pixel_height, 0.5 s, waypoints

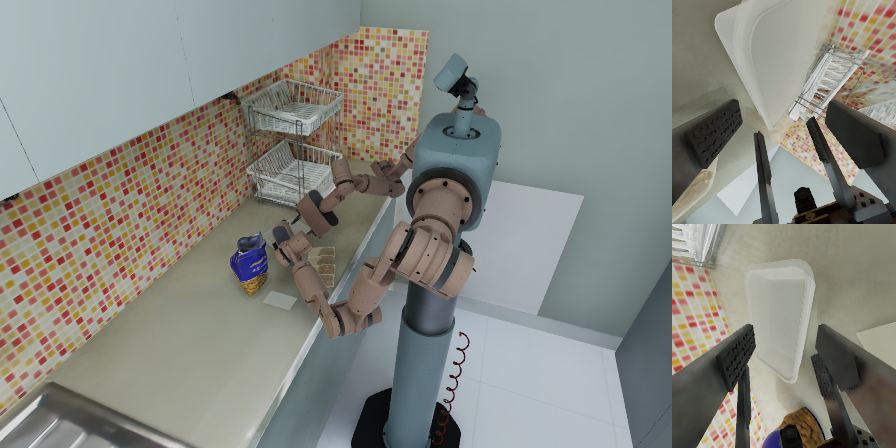R -136 877 1250, -51 76 40, 59 65 -47, 59. L -168 885 1220, -4 41 91, -41 -84 36, 81. Camera 951, 0 56 83, 100 0 0

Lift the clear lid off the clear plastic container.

R300232062500503500499 L290236062500500501501
